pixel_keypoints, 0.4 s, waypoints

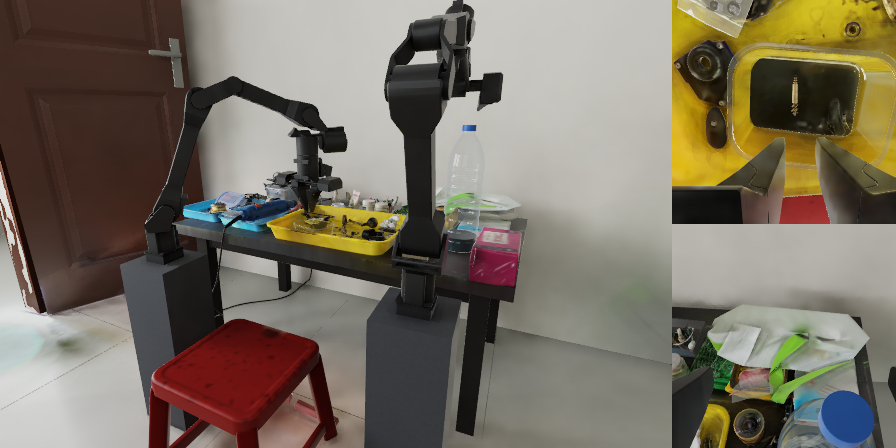R 288 -275 865, 36 27 89, 91 9 -40, 86. L -74 -45 999, 1 95 32, 82 18 -55, 15. Camera 326, -1 -96 -28

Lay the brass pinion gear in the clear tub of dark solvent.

R617279500598328500644326500 L471397493480465489465461497
